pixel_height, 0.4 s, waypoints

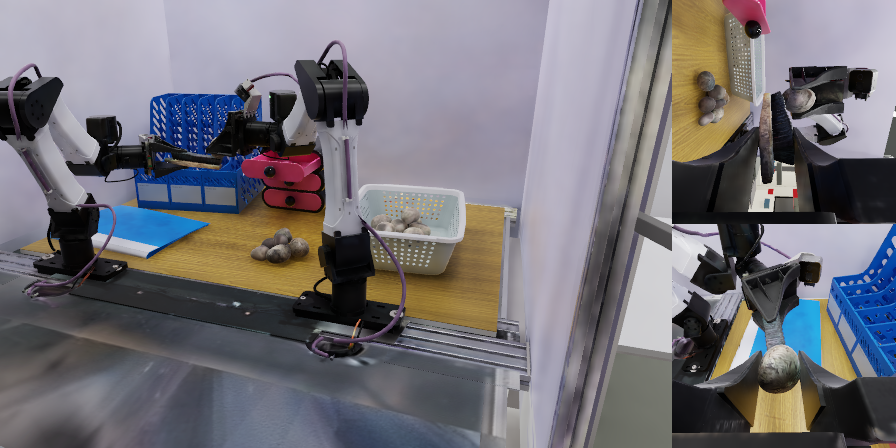R -285 255 1165, -97 -2 26, 26 6 96, 36. L -369 289 1176, 96 3 29, 2 -100 2, 33. Camera 493, 0 36 93, 100 0 0

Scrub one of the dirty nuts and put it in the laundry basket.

R200151224496491497464 L183158204501499500467
